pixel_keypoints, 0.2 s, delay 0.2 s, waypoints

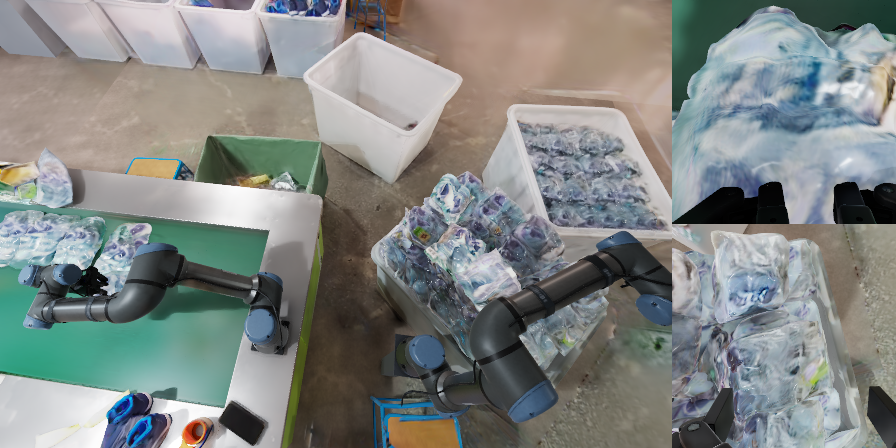R 915 228 943, 23 36 91, 46 78 -42, 88. L -976 291 1354, 33 37 87, 28 84 -46, 25. Camera 1428, 0 -48 -88

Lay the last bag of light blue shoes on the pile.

R827602500783589500814635500 L245588480274599485275593477
